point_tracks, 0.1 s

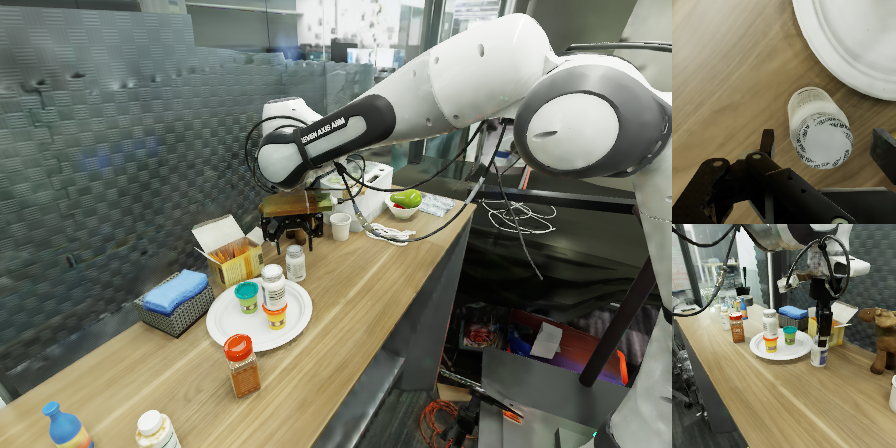R -98 62 803, 1 87 50, -98 10 -16, 67. Camera 530, 0 -87 -49
0: (291.3, 204.9, 0.743)
1: (313.0, 247.8, 0.810)
2: (276.4, 251.9, 0.795)

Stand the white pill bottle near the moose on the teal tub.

0: (291.9, 210.3, 0.748)
1: (313.3, 252.6, 0.815)
2: (277.0, 256.7, 0.800)
